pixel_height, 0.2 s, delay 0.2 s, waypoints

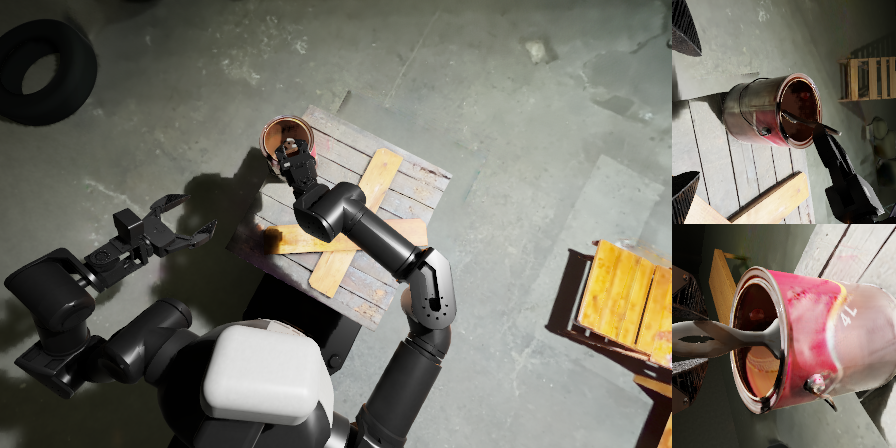R -130 804 346, -29 61 74, -94 -1 -35, 33. L -339 758 154, 53 57 63, 76 1 -65, 92. Camera 1060, 0 99 14, 100 0 0

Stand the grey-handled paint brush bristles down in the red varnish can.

R291150197498499498481
